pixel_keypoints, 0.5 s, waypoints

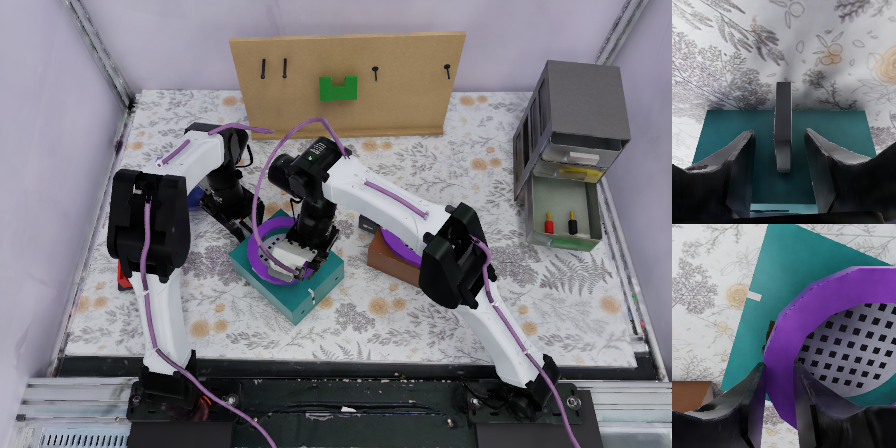R -46 67 945, -20 78 59, -92 -36 15, 20. L -185 18 1061, 3 59 80, 70 -59 41, 38. Camera 972, -2 -50 -87

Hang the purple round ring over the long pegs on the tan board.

R495472474479547483470538479 L372458379404470410359509408
